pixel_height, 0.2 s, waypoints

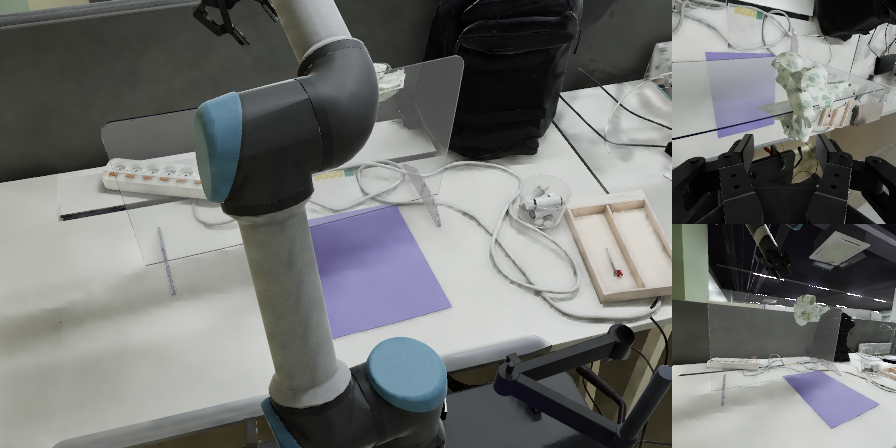R -137 616 1056, 57 82 -2, 78 -54 31, 55. Camera 1140, 0 72 69, 100 0 0

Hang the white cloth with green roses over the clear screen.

R255024529502500501501
